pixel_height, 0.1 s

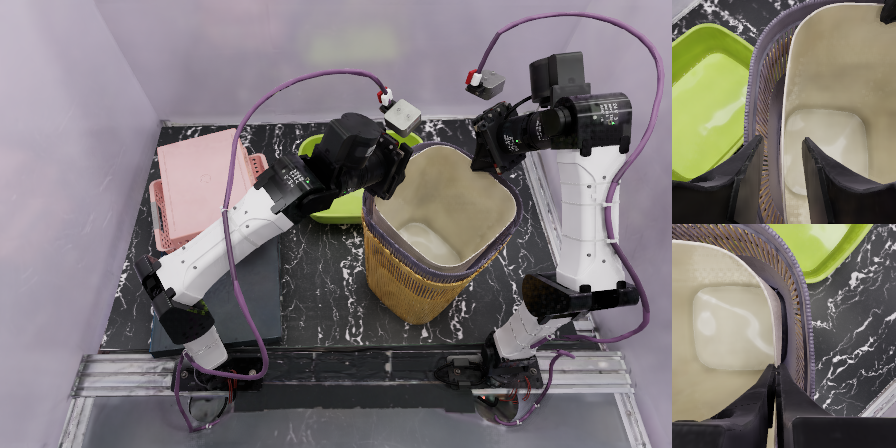R 243 586 477, -45 75 48, 76 4 65, 2. L 95 587 462, 66 43 61, 69 -2 -73, 30. Camera 951, -2 86 51, 100 2 0

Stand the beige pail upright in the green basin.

R476163365500500500498 L396171360506500497499
